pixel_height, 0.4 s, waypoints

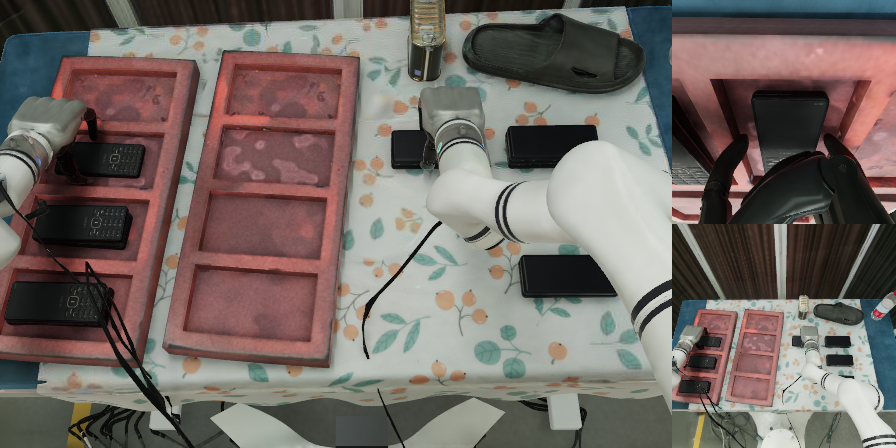R 93 864 538, -53 85 1, 1 0 100, 55, tips -36 88 123, -51 133 138, -41 82 79, -53 83 61, -69 81 50. L -404 855 524, 41 91 -3, 7 1 100, 67, tips 36 84 124, 57 138 138, 53 77 89, 60 78 64, 75 77 52. Camera 890, -4 90 43, 100 4 0

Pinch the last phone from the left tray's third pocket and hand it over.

R426142037501500510520t499498502i500506500 L093160026500501499473t499502498i500492499
